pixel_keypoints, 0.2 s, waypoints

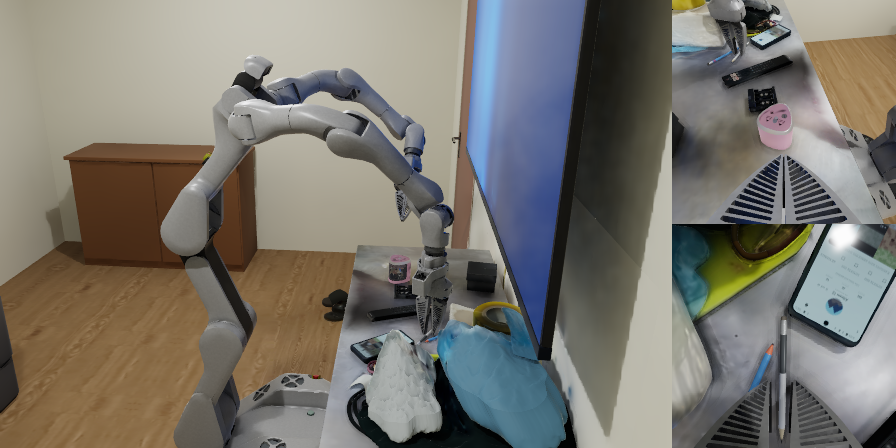R 268 303 1711, 0 94 34, -84 -19 52, 20. L 237 -23 2126, -18 92 -35, -96 -10 25, 0. Base. Camera 887, 0 -94 -34

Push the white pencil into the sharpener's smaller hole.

R595601499598660501588656498 L571445500561490500570492499 B500500500
